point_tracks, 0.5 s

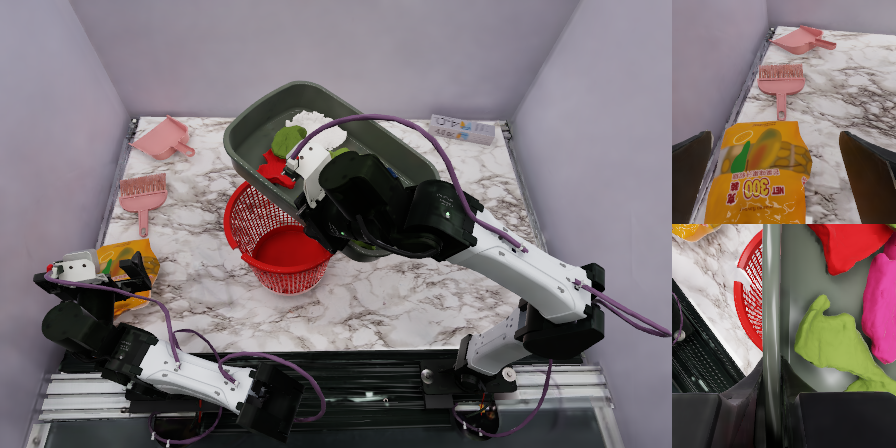R -42 1 684, -67 -12 73, 58 -71 41, 8. L -440 69 817, -21 -84 51, 98 -16 15, 104. Camera 958, 4 -51 -86
0: (363.5, 235.3, 0.595)
1: (304.9, 230.9, 0.678)
2: (315.5, 218.6, 0.689)
10: (103.6, 318.9, 0.756)
11: (141.2, 254.3, 0.826)
12: (73.2, 265.4, 0.808)

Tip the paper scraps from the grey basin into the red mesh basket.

0: (332.7, 245.9, 0.572)
1: (271.2, 241.6, 0.646)
2: (278.8, 232.3, 0.656)
10: (103.6, 318.8, 0.756)
11: (141.2, 254.3, 0.826)
12: (73.1, 265.3, 0.807)
